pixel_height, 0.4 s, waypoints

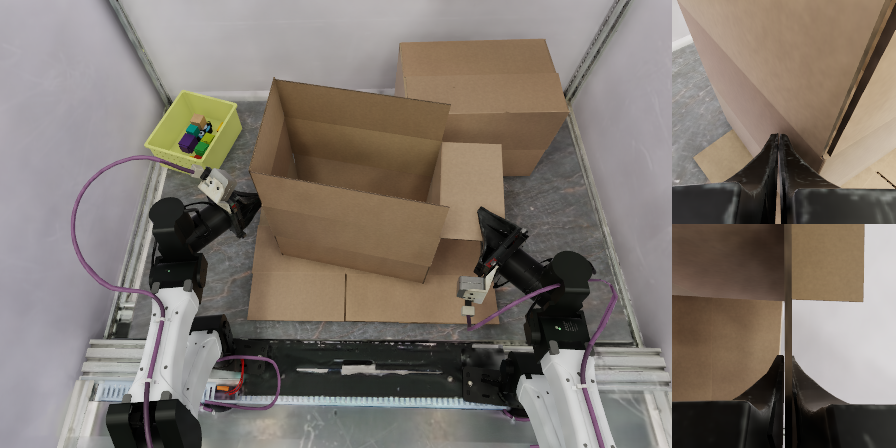R 235 726 396, -68 5 73, -6 -100 0, 2. L -180 747 461, 70 8 71, 71 -2 -70, 0. Camera 977, -4 88 47, 100 4 0

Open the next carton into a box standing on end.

R483219232495508501498 L261197238504505501500
